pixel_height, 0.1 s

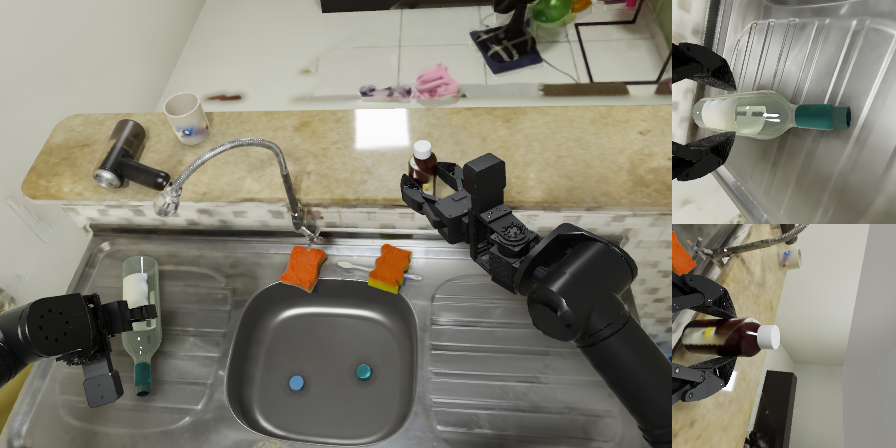R 71 664 600, -40 24 89, 91 -1 41, 47. L -499 873 460, -12 87 49, -97 0 -24, 55. Camera 1067, -9 80 60, 99 11 0

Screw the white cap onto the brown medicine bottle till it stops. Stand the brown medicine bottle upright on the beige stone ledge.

R420172403500500500457 L132320191500499500501
